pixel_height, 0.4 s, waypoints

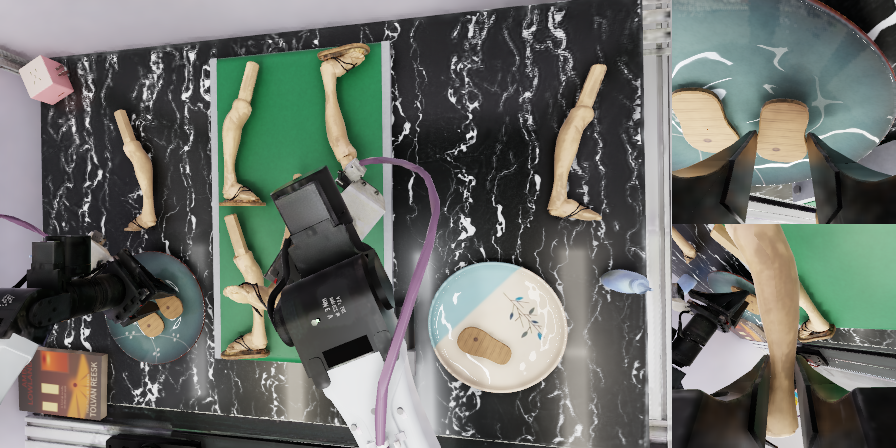R -174 511 -71, -52 86 3, 71 45 -54, 20. L -472 672 -146, 3 100 -1, 73 -2 68, 42. Camera 705, -20 98 -1, 98 20 0

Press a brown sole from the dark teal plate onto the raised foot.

R285272194500501500480 L140303102513535511458
